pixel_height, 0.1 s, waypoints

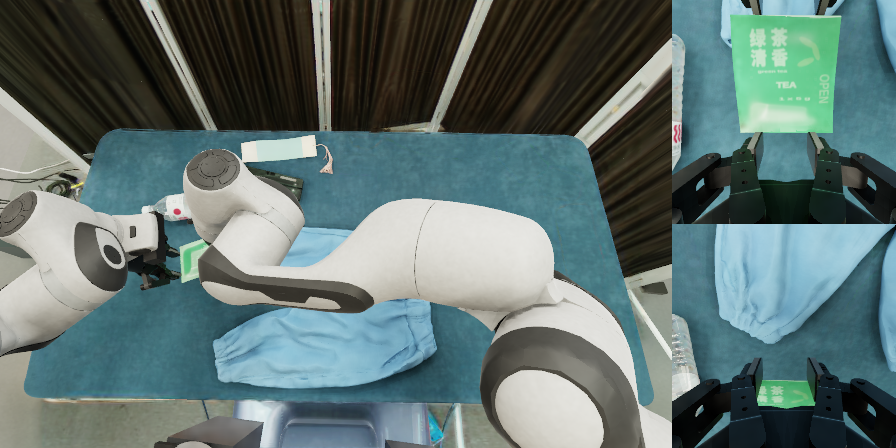R -236 738 228, -22 97 -4, 22 1 -98, 40. L -354 759 205, 21 98 5, 22 0 -98, 40. Camera 868, 0 93 37, 100 0 0

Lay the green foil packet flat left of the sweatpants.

R195267131498503502500 L157275121500493496499
